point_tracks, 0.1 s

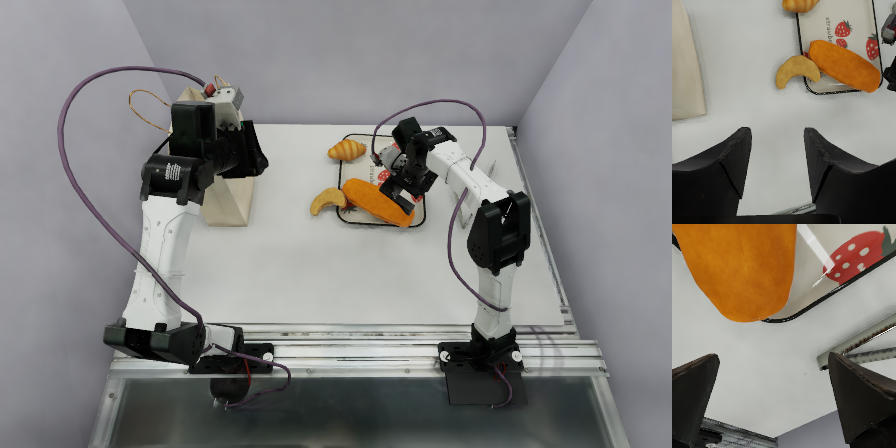R 218 -68 1014, -3 34 94, 61 -74 28, 87. L -170 -130 767, 29 -36 89, 95 1 -30, 40. Camera 963, 1 -50 -87
0: (426.9, 179.4, 0.901)
1: (404.5, 213.4, 0.999)
2: (426.0, 185.4, 1.030)
10: (221.6, 175.7, 0.660)
11: (267.1, 160.8, 0.757)
12: (241.4, 161.9, 0.776)

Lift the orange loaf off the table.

0: (421.6, 180.1, 0.910)
1: (402.8, 216.3, 1.004)
2: (422.7, 187.7, 1.038)
10: (221.9, 176.3, 0.655)
11: (268.1, 161.0, 0.752)
12: (242.4, 162.2, 0.771)
